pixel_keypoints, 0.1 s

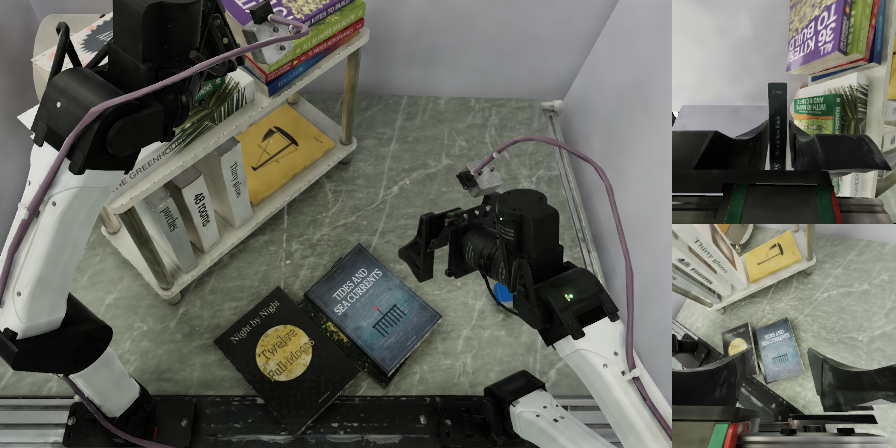R 141 28 827, -53 -35 77, 84 -25 47, 86. L -193 -236 649, 2 -69 73, 28 70 65, 25. Camera 957, 4 -51 -86

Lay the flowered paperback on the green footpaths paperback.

R651578500564543498619513501 L314284509345235506332195518
